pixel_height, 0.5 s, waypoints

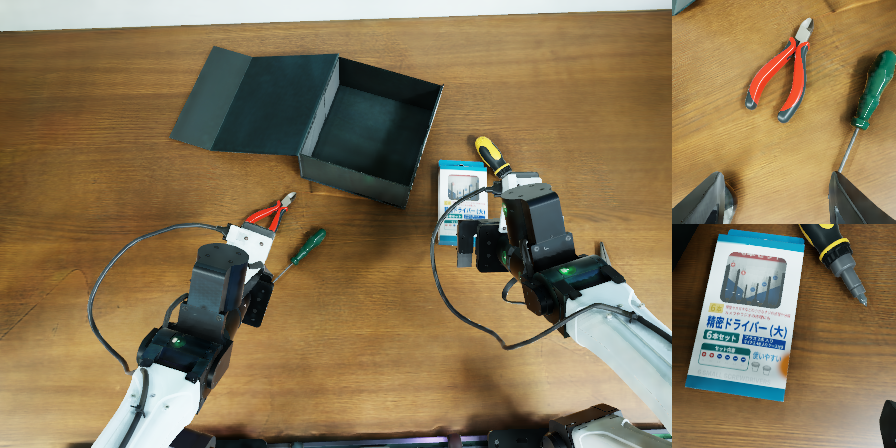R 231 835 311, -5 81 59, 100 3 4, 103. L -136 834 257, 8 74 67, 94 16 -29, 50. Camera 924, 0 93 36, 100 0 0

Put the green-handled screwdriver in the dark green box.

R476211067471511498500 L279253076479535499501
